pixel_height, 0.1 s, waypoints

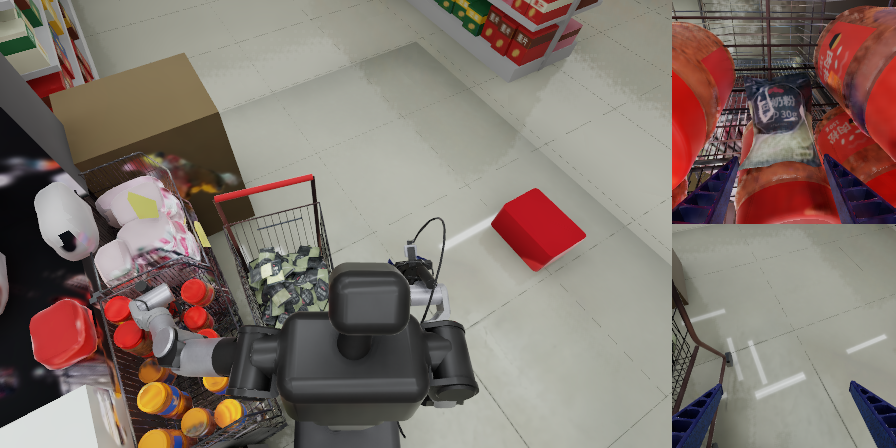R 263 1273 604, -11 60 79, 99 -1 14, 103. L -632 1392 403, -16 99 4, -85 -11 -52, 70. Camera 1485, 0 86 51, 100 0 0

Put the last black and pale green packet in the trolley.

L172320081500500500501
